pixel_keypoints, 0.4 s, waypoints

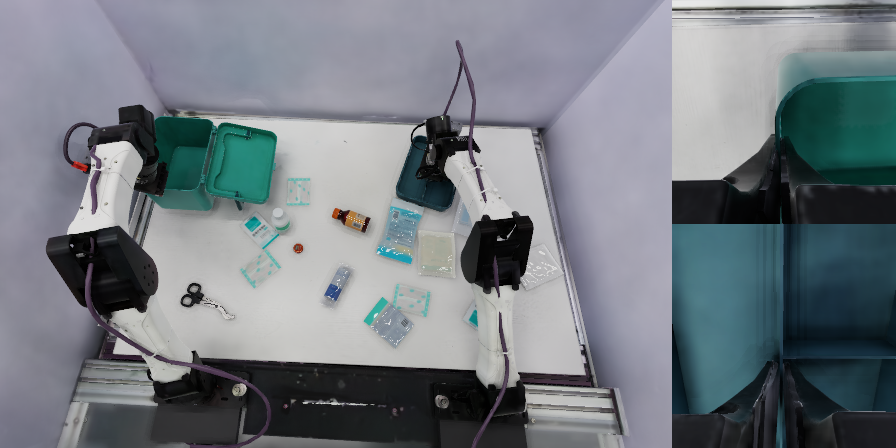R 265 -136 974, 18 -6 98, 93 33 -15, 2. L -435 -77 835, -49 27 83, 5 -94 34, 2. Camera 866, 0 -39 -92

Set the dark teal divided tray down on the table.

R597423500590428499596429501 L341417522334452509334460512
